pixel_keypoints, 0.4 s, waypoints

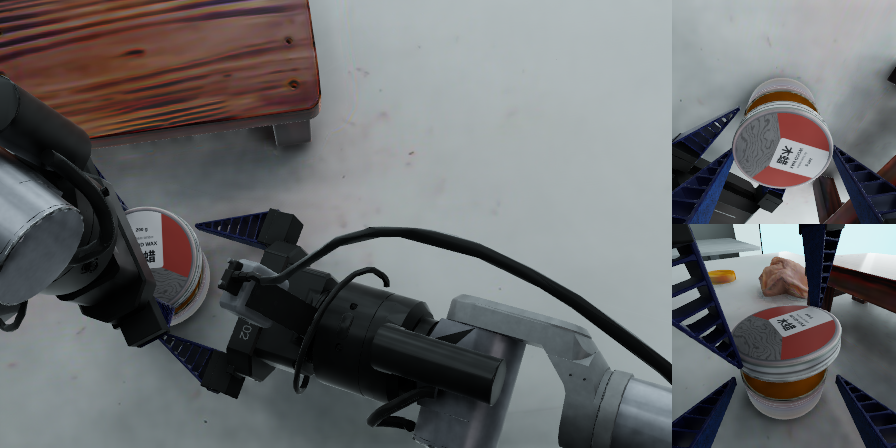R -139 51 832, -90 -24 36, 34 -91 23, 102. L -168 31 786, 11 19 98, -45 -87 22, 97. Camera 857, 0 -24 -97

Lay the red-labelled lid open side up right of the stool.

R526654451363679407427515471 L177544439274478430309603439
